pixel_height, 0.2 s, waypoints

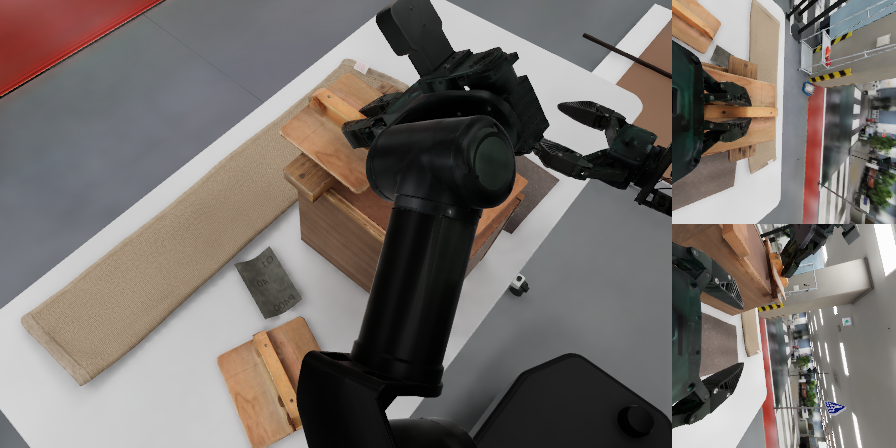R 301 599 556, -79 8 61, 62 14 77, 96. L 24 529 482, -52 67 52, 67 -5 74, 19. Camera 780, 0 85 52, 100 0 0

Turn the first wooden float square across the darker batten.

L353126247498500503481
